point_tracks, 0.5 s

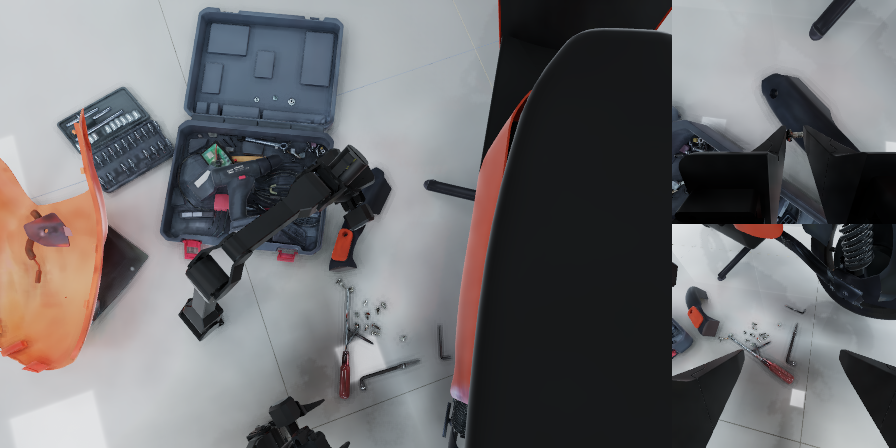R -8 382 890, 64 -29 71, 53 84 -14, 86. L 47 -84 1131, 41 -7 91, 45 88 -13, 13. Camera 1217, 0 -18 -98
0: (286.3, 466.0, 0.805)
1: (317.0, 399.9, 0.898)
2: (346.4, 449.8, 0.883)
10: (335.2, 189.5, 1.022)
11: (358.7, 195.2, 1.129)
12: (352.5, 183.3, 1.133)

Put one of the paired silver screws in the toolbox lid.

0: (286.2, 465.8, 0.805)
1: (316.9, 399.7, 0.898)
2: (346.4, 449.6, 0.883)
10: (312.4, 140.7, 1.044)
11: (334.4, 139.9, 1.152)
12: (328.4, 134.7, 1.154)
